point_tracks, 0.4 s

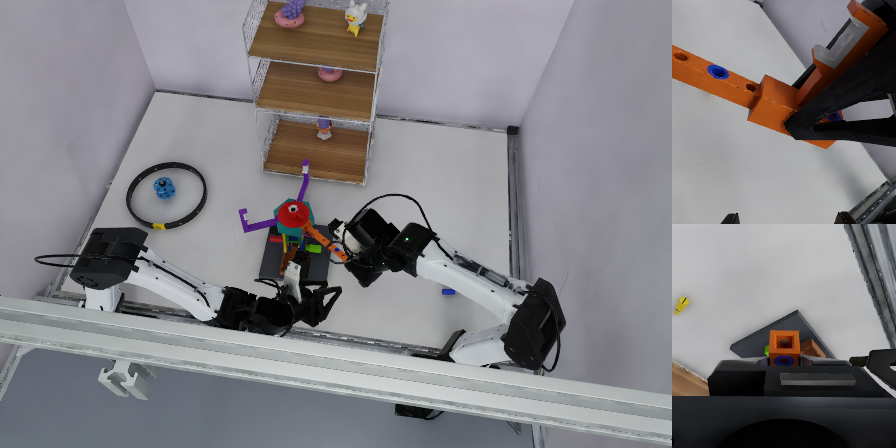R 44 89 1157, -34 19 92, -67 63 -38, 22. L -13 138 1138, 76 -35 55, 64 21 -74, 43. Camera 1202, 1 -54 -84
0: (379.1, 257.7, 1.046)
1: (362.6, 258.8, 1.165)
2: (349.8, 271.6, 1.149)
10: (284.5, 313.4, 1.072)
11: (339.4, 293.0, 1.114)
12: (320.8, 284.0, 1.161)

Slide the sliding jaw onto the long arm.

0: (373.5, 253.9, 1.051)
1: (353.7, 258.0, 1.165)
2: (347.7, 264.0, 1.157)
10: (284.5, 313.4, 1.072)
11: (339.5, 293.0, 1.114)
12: (320.7, 284.0, 1.161)
